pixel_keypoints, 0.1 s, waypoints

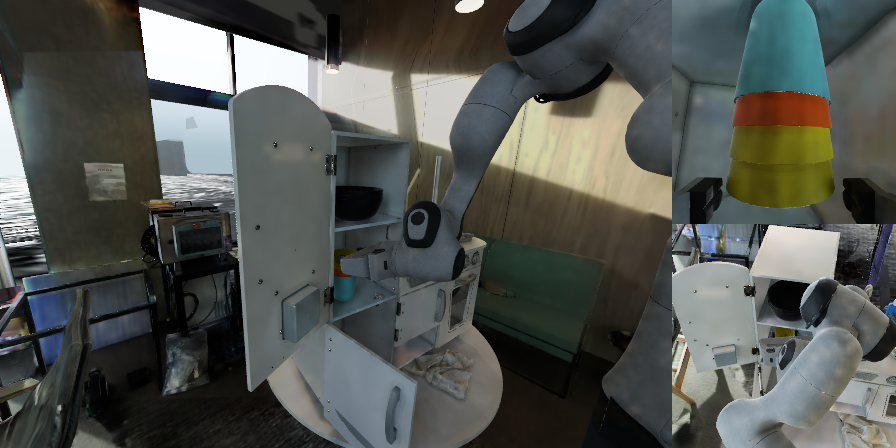R 45 86 713, -76 1 66, -64 17 -75, 78. Camera 755, 2 -97 -23

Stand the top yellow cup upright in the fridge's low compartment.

R552551504524542500505554510
